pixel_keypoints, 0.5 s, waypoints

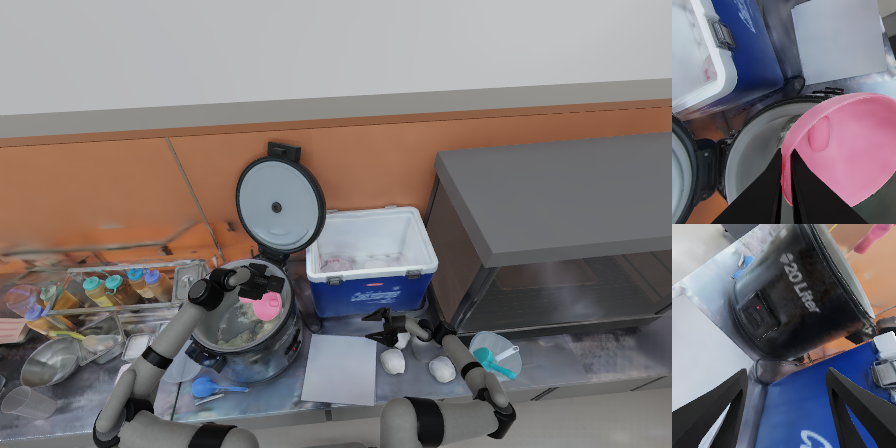R 105 353 1059, -95 18 26, -21 -97 -10, 59. L -202 201 957, 42 45 79, -25 89 -38, 5. Camera 1305, -2 -68 -73

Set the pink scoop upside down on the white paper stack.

R547664494509669444514639450 L447598468473626452476618447
